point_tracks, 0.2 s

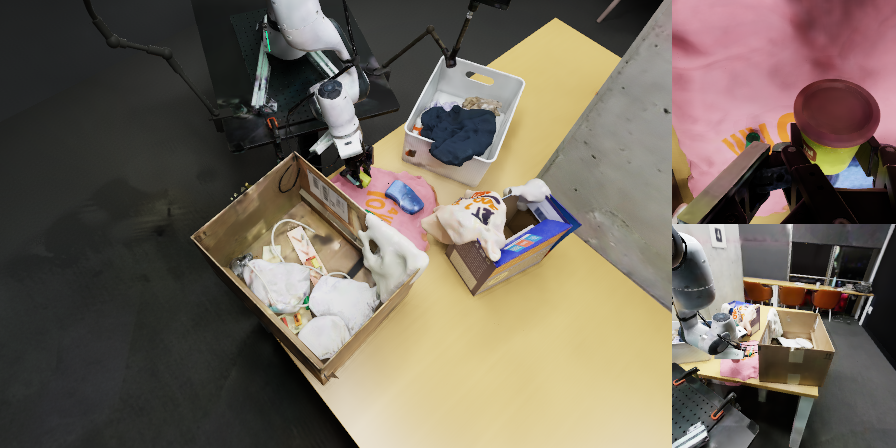R 88 -139 1369, 30 63 72, 60 -71 37, 43. Camera 1221, 0 -46 -89
0: (353.5, 152.2, 1.282)
1: (357.8, 187.1, 1.357)
2: (369.3, 173.8, 1.380)

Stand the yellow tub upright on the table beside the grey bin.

0: (354.2, 128.0, 1.211)
1: (362.7, 160.2, 1.298)
2: (366.0, 155.0, 1.307)
